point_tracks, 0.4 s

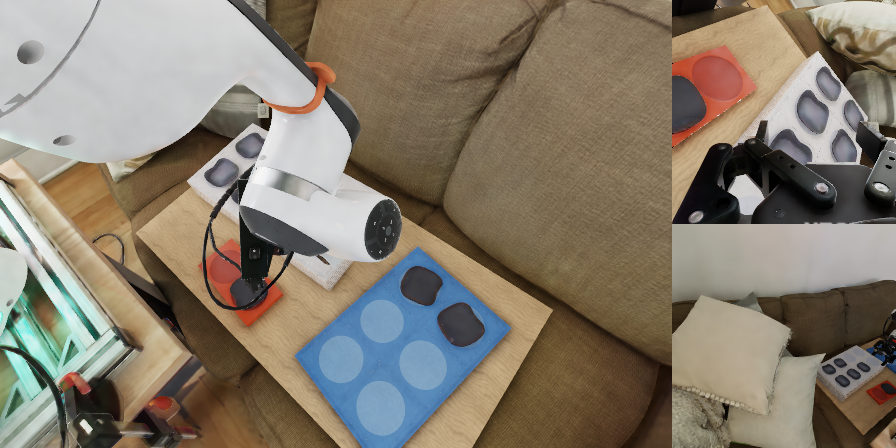R -144 -26 657, -58 -10 81, 0 -99 -12, 87. Camera 880, -11 -50 -86
0: (290.6, 215.1, 0.560)
1: (261.7, 238.0, 0.663)
2: (260.3, 182.3, 0.651)

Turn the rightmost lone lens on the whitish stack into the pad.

0: (306.2, 210.0, 0.592)
1: (264.1, 228.6, 0.681)
2: (283.6, 178.8, 0.691)
